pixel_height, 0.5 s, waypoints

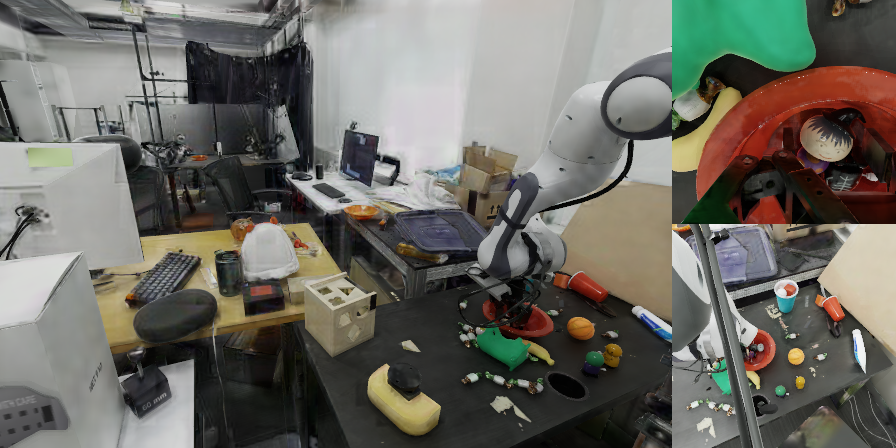R 491 574 771, 10 99 3, -22 -1 98, 51. Camera 603, 0 35 94, 100 -1 0

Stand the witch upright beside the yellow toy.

R506322028500500500449
